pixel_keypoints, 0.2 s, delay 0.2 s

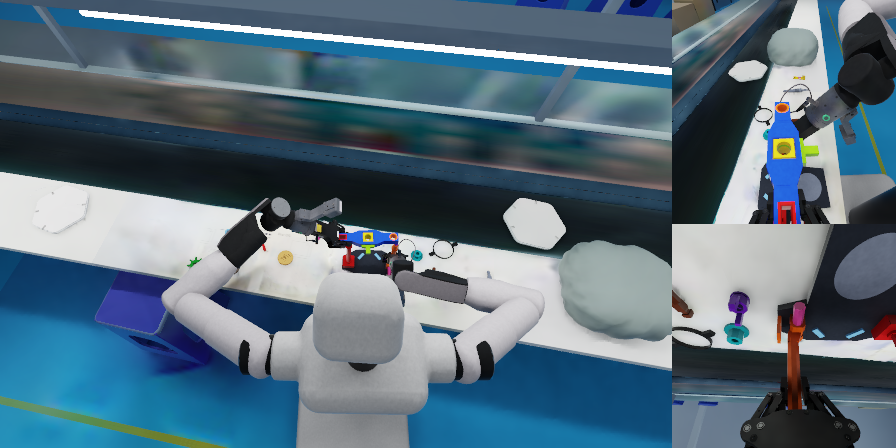R 205 110 1276, 5 -16 99, -100 -3 5, 16. L 35 47 1144, 79 29 55, -1 89 -46, 28. Camera 1297, -2 -47 -88

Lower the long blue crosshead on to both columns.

R561559500560546500554546500 L489499526517521528518513517
